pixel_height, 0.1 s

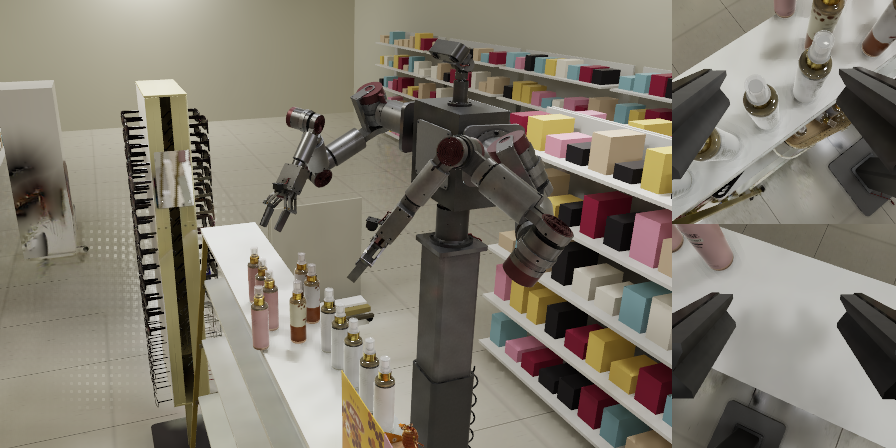R -196 687 1857, -40 80 -44, -68 7 73, 59. L 46 608 1357, -54 83 15, 27 0 96, 59. Camera 848, 0 34 94, 100 0 0

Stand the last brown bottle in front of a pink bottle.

R261209185504511500501 L356271240500500500501
